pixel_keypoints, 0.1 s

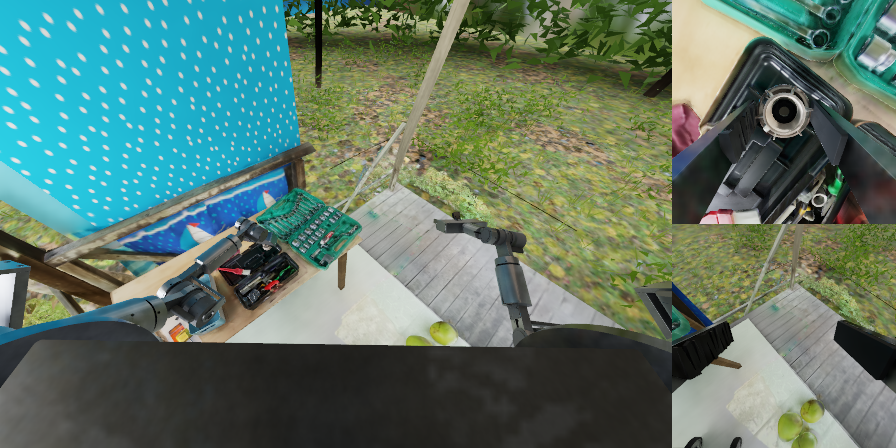R 523 -14 1033, 2 -18 98, 100 -2 -2, 96. L -367 105 1149, 3 35 94, 99 15 -8, 47. Base. Camera 1079, 0 -61 -79

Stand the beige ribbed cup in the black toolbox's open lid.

R623503500 L423521502436531503427529501 B500500500
